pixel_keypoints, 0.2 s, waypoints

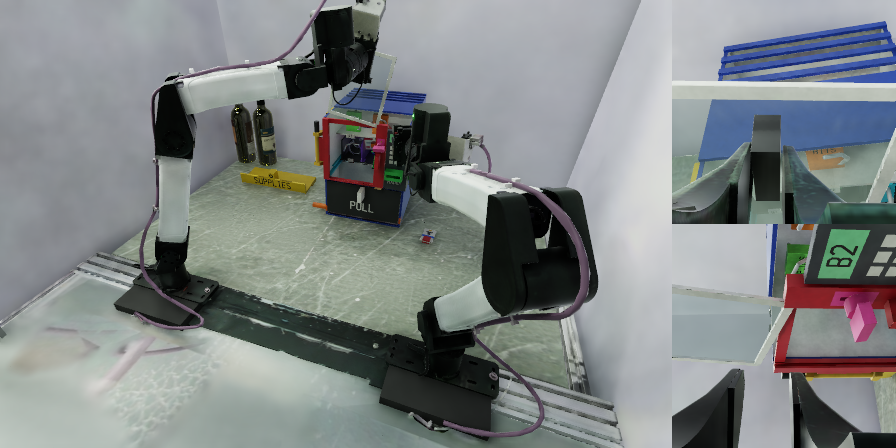R 141 -201 810, 10 -52 85, 6 86 52, 18. L 61 -363 822, 33 -59 74, 93 34 -15, 12. Camera 627, 0 -82 -58

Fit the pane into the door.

R566394500563355502563376498 L508285502528263503520260501
